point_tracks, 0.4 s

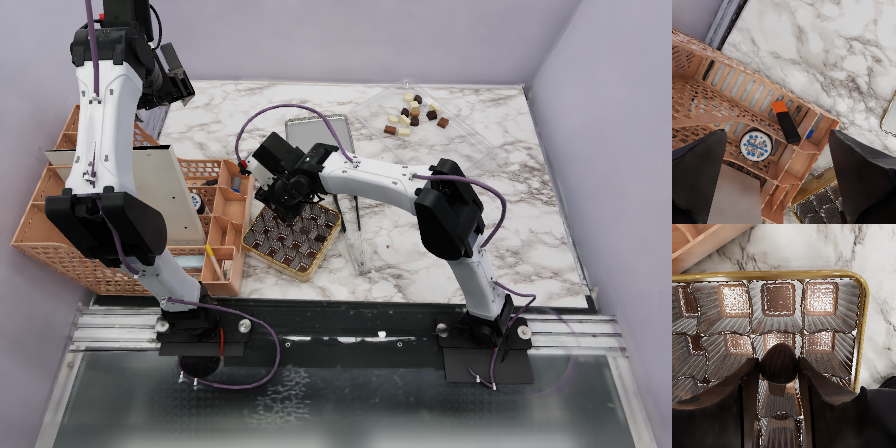R -118 -29 878, -46 22 86, 46 -78 44, 30. L -354 -238 750, -33 -12 94, 87 -44 25, 86. Camera 839, 0 -48 -88
0: (305.7, 197.6, 0.775)
1: (280.3, 219.8, 0.867)
2: (291.2, 203.8, 0.889)
10: (151.8, 92.8, 0.638)
11: (185.3, 96.0, 0.763)
12: (133.7, 114.8, 0.737)

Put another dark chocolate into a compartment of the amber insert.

0: (305.2, 200.4, 0.785)
1: (284.2, 217.1, 0.886)
2: (288.6, 210.7, 0.894)
10: (151.9, 92.7, 0.638)
11: (185.3, 96.0, 0.763)
12: (133.7, 114.9, 0.737)
